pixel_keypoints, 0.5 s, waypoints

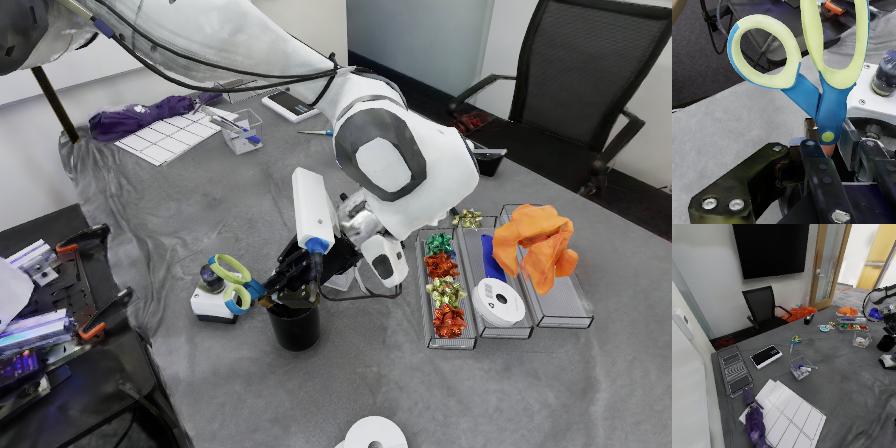R -101 103 618, -75 55 36, -11 -65 75, 21. Camera 617, -5 -74 -68

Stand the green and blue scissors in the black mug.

R497543502438612523438596497
